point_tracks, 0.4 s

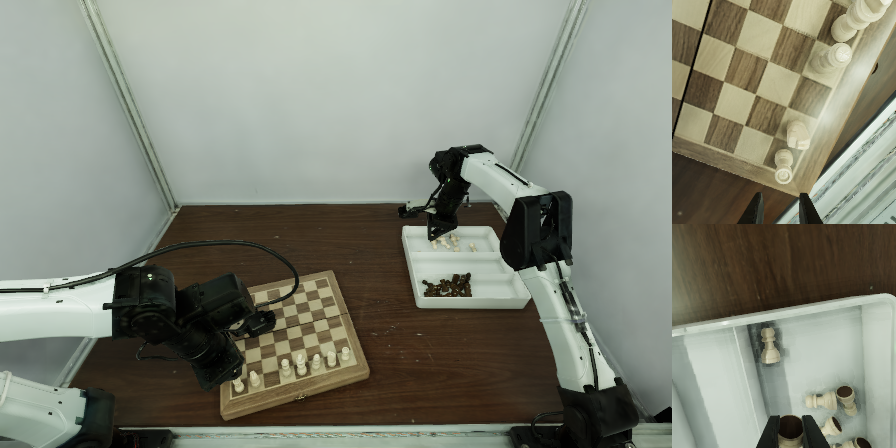R 265 30 881, -17 74 65, 16 -63 76, 16. L -184 259 568, 19 67 72, 62 49 -61, 22. Camera 656, -1 -78 -63
0: (448.9, 200.7, 0.803)
1: (432.1, 239.1, 0.868)
2: (431.3, 230.7, 0.895)
10: (199.2, 342.0, 0.481)
11: (237.7, 378.1, 0.555)
12: (227.9, 360.1, 0.581)

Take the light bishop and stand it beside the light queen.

0: (448.4, 199.9, 0.802)
1: (431.2, 236.5, 0.873)
2: (430.8, 231.7, 0.888)
10: (199.2, 341.9, 0.481)
11: (237.8, 378.0, 0.555)
12: (227.9, 360.0, 0.581)
